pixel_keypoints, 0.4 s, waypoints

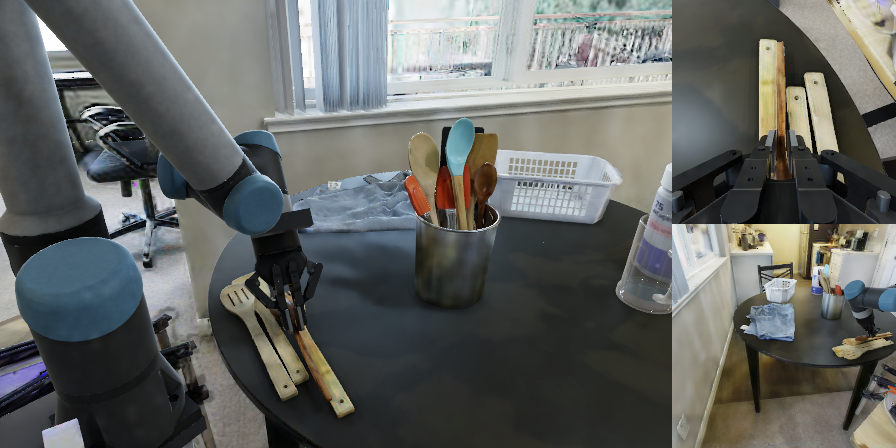R -66 149 714, 24 96 -12, -93 19 -32, 10. Camera 506, -3 -89 -45

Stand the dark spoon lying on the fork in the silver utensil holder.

R512408418523524470510526481
